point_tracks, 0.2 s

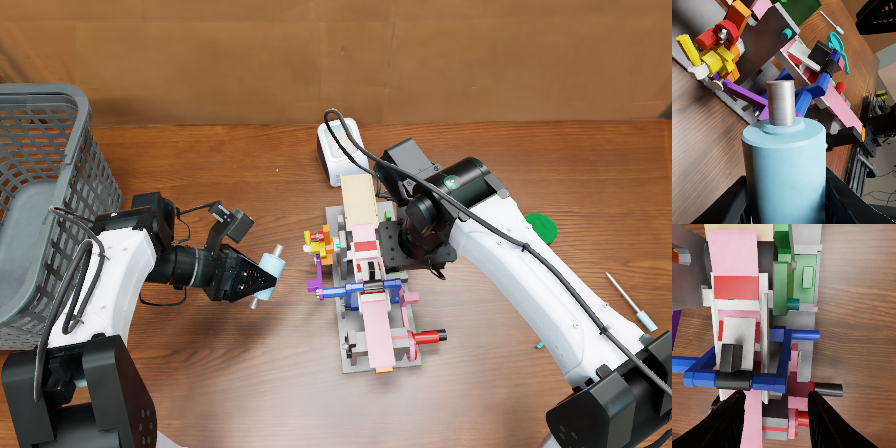R 103 55 725, -9 36 93, 99 -6 12, 37. L -115 85 738, 84 19 51, 48 20 -86, 38. Camera 866, -1 -48 -88
0: (423.0, 233.1, 0.613)
1: (384.5, 260.6, 0.721)
2: (420.4, 258.2, 0.728)
10: (187.4, 266.4, 0.676)
11: (269.8, 282.9, 0.713)
12: (257.3, 272.2, 0.762)

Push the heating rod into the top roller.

0: (452.7, 248.4, 0.626)
1: (411.7, 272.7, 0.735)
2: (446.8, 268.1, 0.742)
10: (187.5, 266.5, 0.676)
11: (268.7, 282.0, 0.717)
12: (258.4, 273.2, 0.758)
